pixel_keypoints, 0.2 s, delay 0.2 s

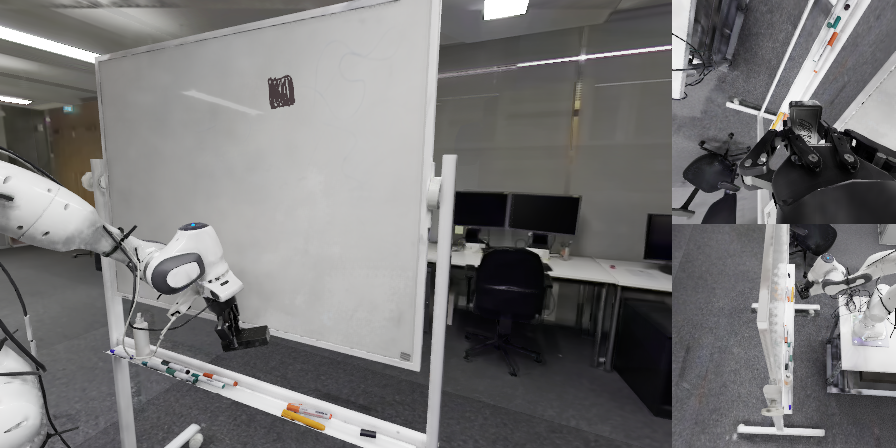R -278 313 910, 16 91 39, -7 -39 92, 44. Camera 705, 1 -99 -16

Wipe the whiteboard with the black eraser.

R400670583404726592409717549
